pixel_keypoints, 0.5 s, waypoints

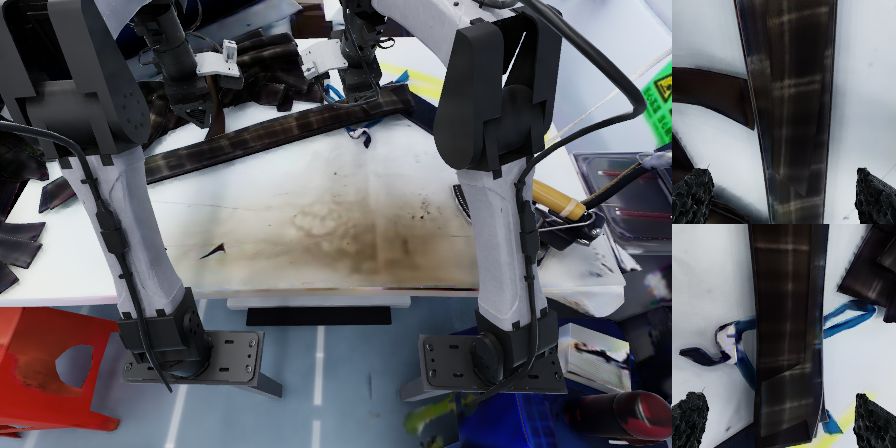R 25 -276 654, -12 17 98, -30 -95 13, 74. L -264 -221 646, 0 47 88, 33 84 -44, 71. Camera 562, -2 -51 -86

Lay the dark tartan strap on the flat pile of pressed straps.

R524227500520325499506258501 L338244493368355493361304497
